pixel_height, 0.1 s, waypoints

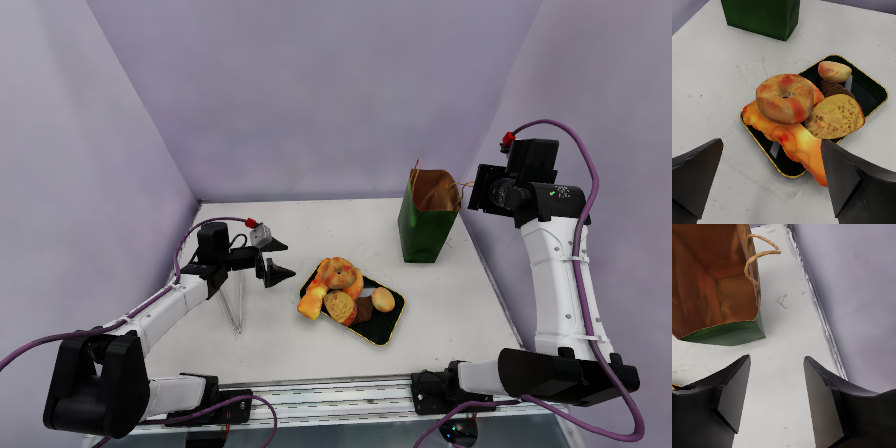R 365 455 458, 25 58 78, 96 -3 -28, 51. L -135 619 401, 92 22 34, 35 -2 -94, 86. Camera 819, 0 76 65, 100 0 0

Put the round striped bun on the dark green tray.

done
